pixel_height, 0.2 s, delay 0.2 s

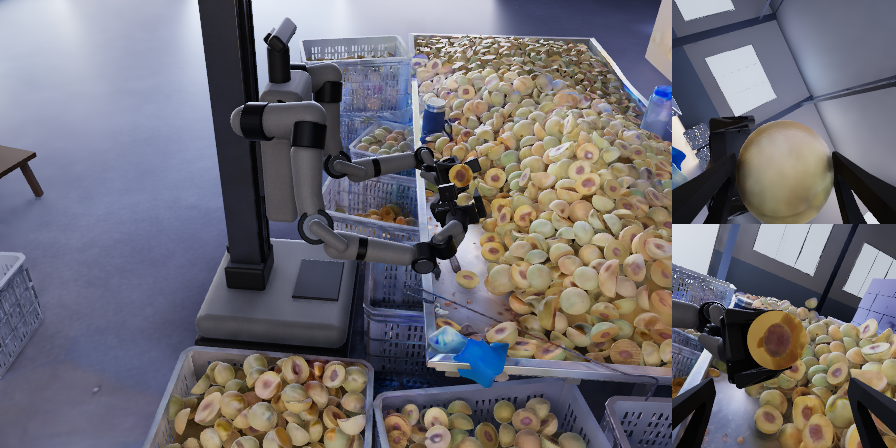R 336 841 1371, 21 -19 96, 90 -36 -26, 89. L 358 839 1474, 23 -54 -81, -38 -82 44, 63. Base. Camera 1461, 0 56 83, 100 0 0

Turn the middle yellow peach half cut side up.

R460191625501499498501 L462170639487503498498 B500500500
